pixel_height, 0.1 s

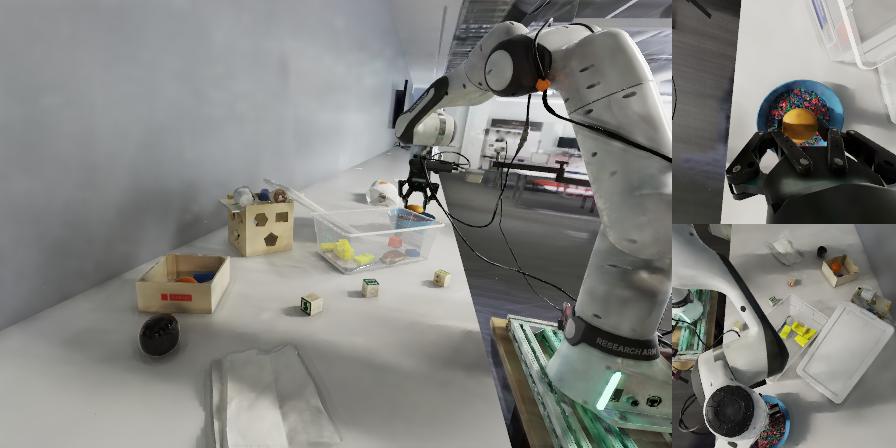R 303 264 1122, 0 100 -1, -100 0 -1, 62. Camera 358, 2 29 96, 100 -8 0

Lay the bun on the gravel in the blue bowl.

R411212077500499499460
